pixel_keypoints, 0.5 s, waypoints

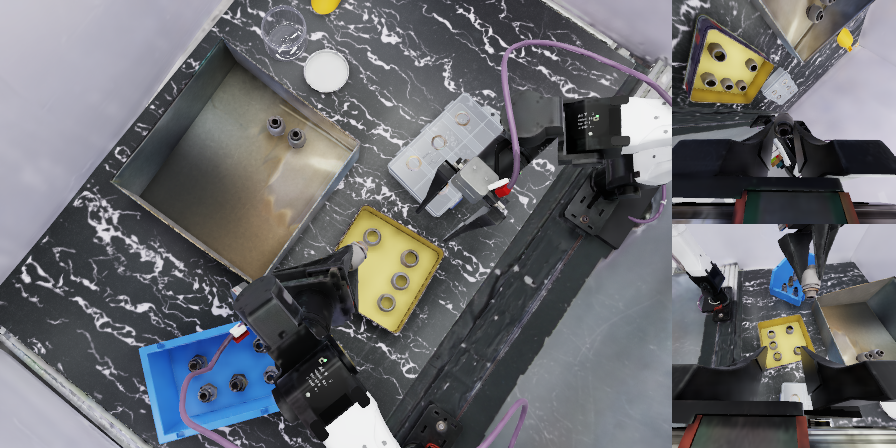R 146 -3 817, -69 70 18, -70 -71 7, 56. L 12 54 785, 10 -50 86, -26 -85 -47, 31. Camera 1027, 0 -14 -99

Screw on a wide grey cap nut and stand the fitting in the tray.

R662390508631466607590436575 L439542624427499630420515602
